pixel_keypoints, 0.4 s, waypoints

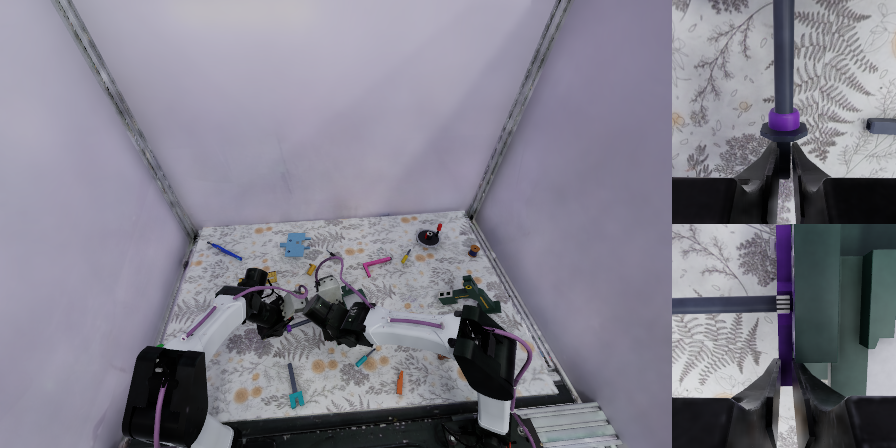R -14 292 840, -21 10 97, 94 -25 23, 10. L -160 309 847, 49 48 72, 34 65 -67, 9. Camera 879, -2 -70 -72

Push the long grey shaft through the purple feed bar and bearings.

R505668500492653501498650499 L420642503449661508448652500
